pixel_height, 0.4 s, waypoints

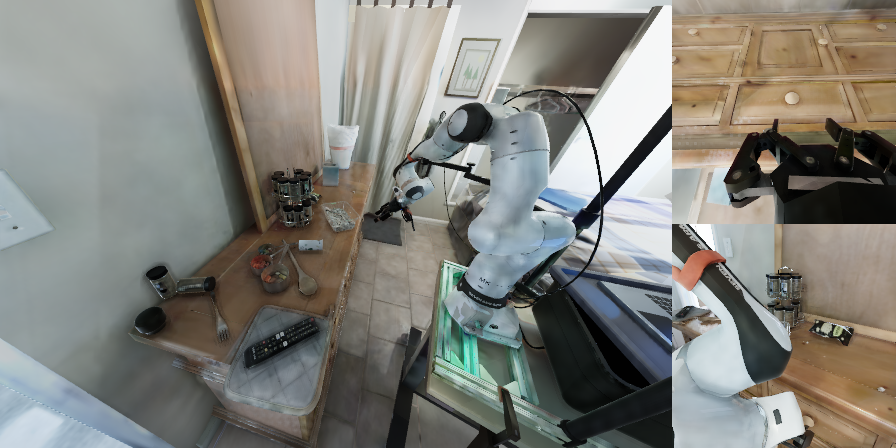R 259 580 996, -67 72 17, -24 0 -97, 81. Camera 801, 2 54 84, 100 -4 0

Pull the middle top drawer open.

R357231104501500501492
